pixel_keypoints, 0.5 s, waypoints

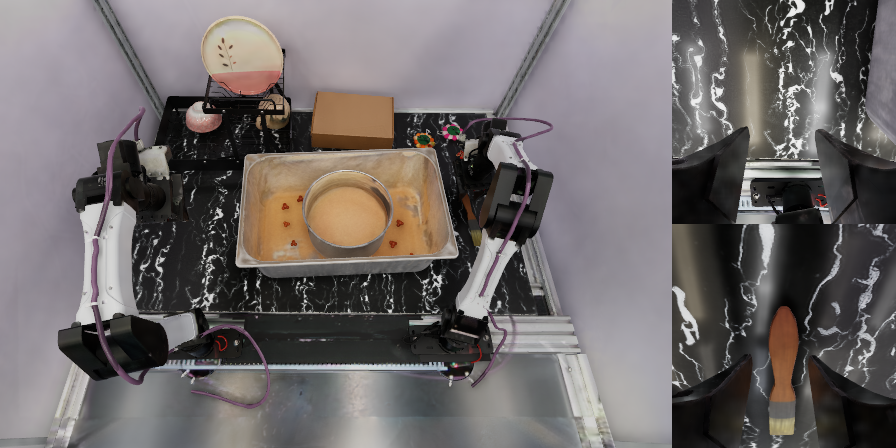R 387 -84 1083, -3 29 96, 99 -9 6, 45. L -370 -19 831, 1 -1 100, 100 -6 -1, 54. Camera 937, 0 -48 -88

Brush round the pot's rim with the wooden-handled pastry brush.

R646439517620464516639461515 L310487500355486500320489500
